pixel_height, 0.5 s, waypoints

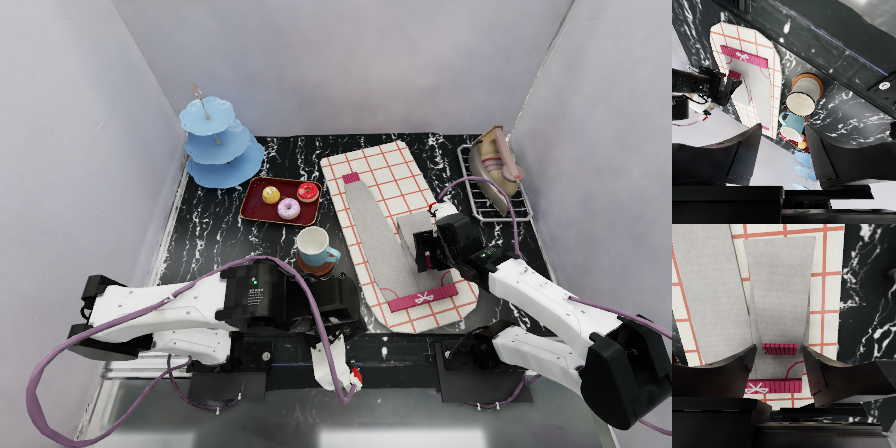R 235 783 365, -14 78 61, 98 0 22, 76. L -22 612 180, 39 92 10, -85 39 -36, 69. Camera 850, -2 86 51, 100 3 0

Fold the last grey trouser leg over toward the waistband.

R429228153504499501501 L334307238500500500501
